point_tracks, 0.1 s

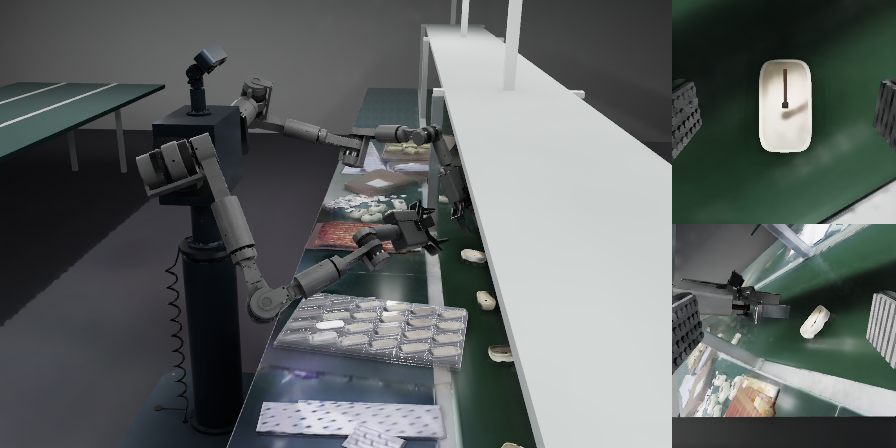R 272 6 1808, 65 -7 76, 36 90 -23, 79. L 426 17 2105, 38 92 5, -58 28 -77, 80. Camera 834, 0 -94 -34
0: (412.7, 229.6, 1.717)
1: (430.9, 209.6, 1.819)
2: (445.7, 243.1, 1.796)
10: (459.2, 193.5, 2.099)
11: (466.6, 234.1, 2.066)
12: (480.3, 224.9, 2.143)

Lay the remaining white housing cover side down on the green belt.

0: (412.7, 229.6, 1.717)
1: (430.8, 209.3, 1.820)
2: (445.8, 243.4, 1.796)
10: (459.4, 191.0, 2.097)
11: (467.4, 231.5, 2.063)
12: (481.0, 222.3, 2.141)
